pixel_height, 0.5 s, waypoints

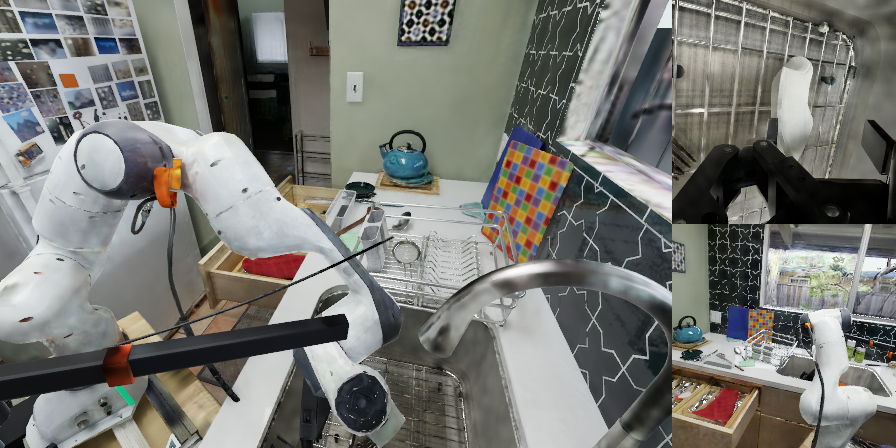R 43 677 447, 3 79 61, 6 -61 79, 65. Camera 796, 0 49 87, 100 0 0

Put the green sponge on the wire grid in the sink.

R323303311461495530522
